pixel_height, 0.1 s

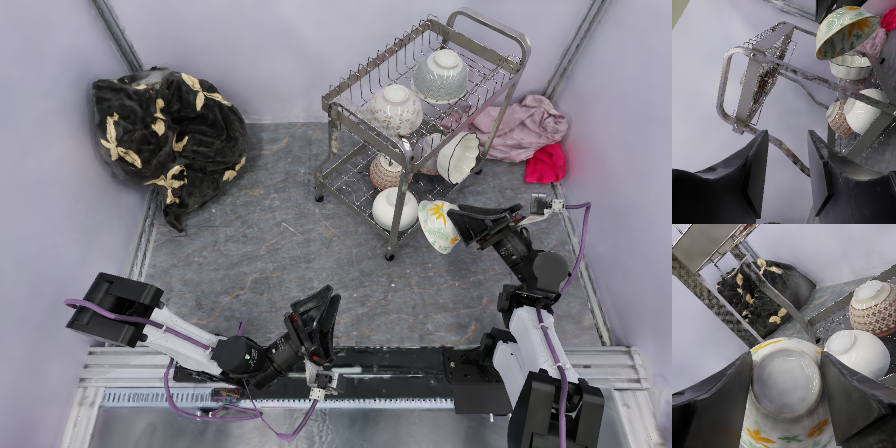R 234 702 430, -56 -25 79, 55 60 58, 56. L -30 704 247, 81 -29 51, 39 92 -9, 31. Camera 954, -3 87 50, 100 3 0

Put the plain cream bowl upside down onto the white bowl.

R460198260519500479460 L332298249500500500501
